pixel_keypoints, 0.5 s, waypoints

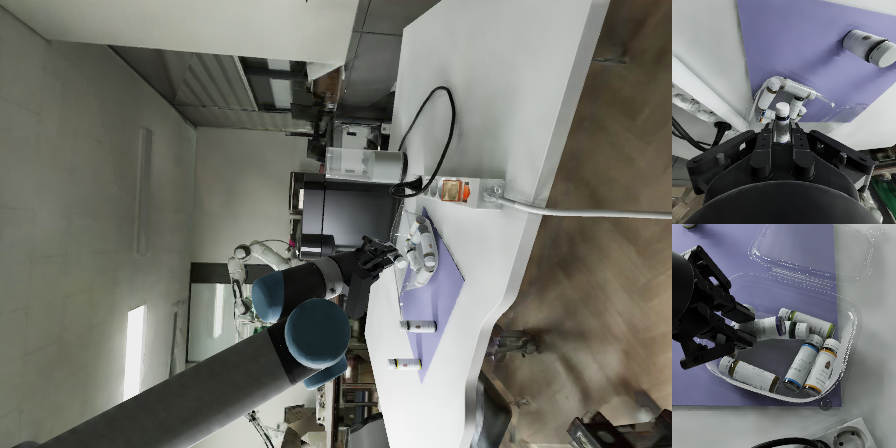R 112 71 707, 78 -17 60, -15 88 45, 22. Camera 283, -99 -4 -9

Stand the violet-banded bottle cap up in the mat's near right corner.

R497559424548555435542562428
